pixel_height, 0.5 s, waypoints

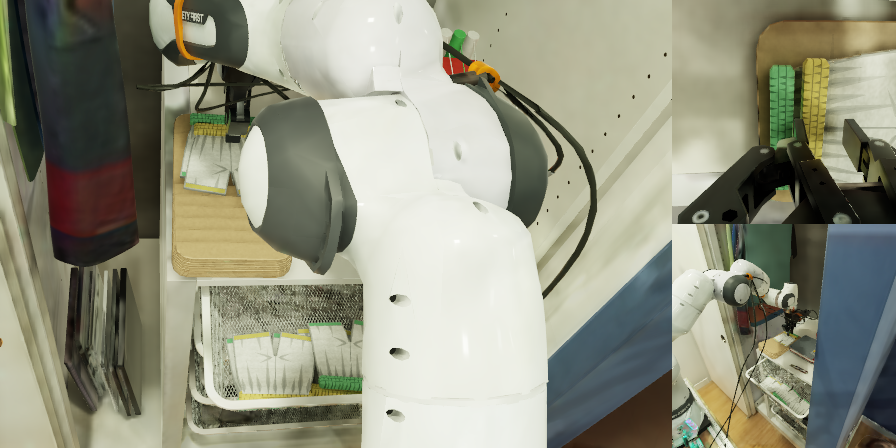R 17 839 742, 1 100 -3, 12 -3 -99, 33. Camera 885, 17 81 57, 98 -20 0

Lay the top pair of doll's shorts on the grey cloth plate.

R231126039502500501501
